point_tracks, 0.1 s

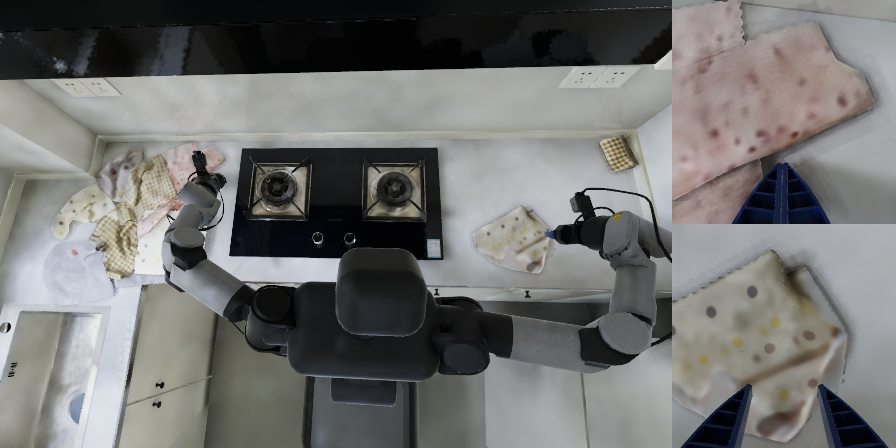R 670 31 1055, -2 0 100, 100 -5 2, 44. L -479 -185 1320, -20 -41 89, 96 -25 10, 0. Camera 1196, -7 -28 -96
0: (584.3, 235.2, 0.935)
1: (544.8, 234.5, 1.054)
2: (565.4, 233.5, 1.055)
10: (206.7, 185.5, 1.213)
11: (213.6, 175.2, 1.321)
12: (208.4, 176.4, 1.319)

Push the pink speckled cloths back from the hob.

0: (584.3, 235.2, 0.935)
1: (544.6, 234.5, 1.054)
2: (565.6, 233.5, 1.055)
10: (204.0, 186.5, 1.213)
11: (211.1, 176.0, 1.321)
12: (205.9, 177.3, 1.319)
